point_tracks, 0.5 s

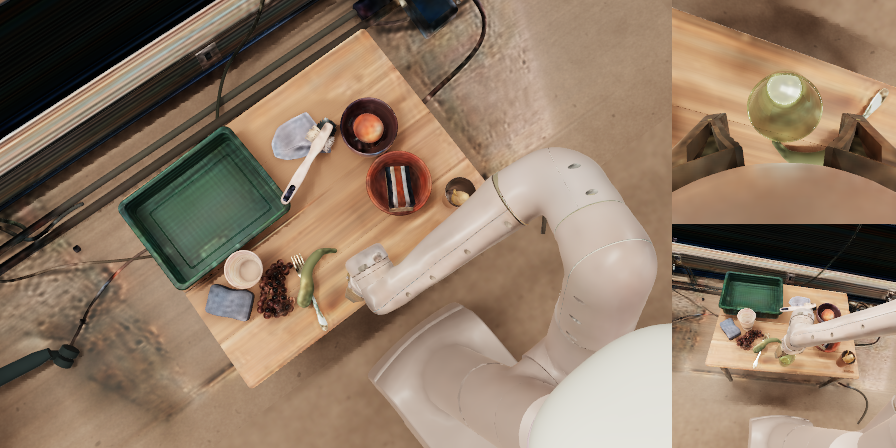R 68 122 1230, -1 12 99, -57 82 -11, 123. Camera 1348, 1 -12 -99
0: (368.7, 274.9, 1.111)
1: (382.3, 251.2, 1.238)
2: (347.9, 301.8, 1.222)

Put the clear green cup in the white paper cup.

0: (367.1, 275.2, 1.148)
1: (380.0, 252.6, 1.274)
2: (347.3, 300.7, 1.259)
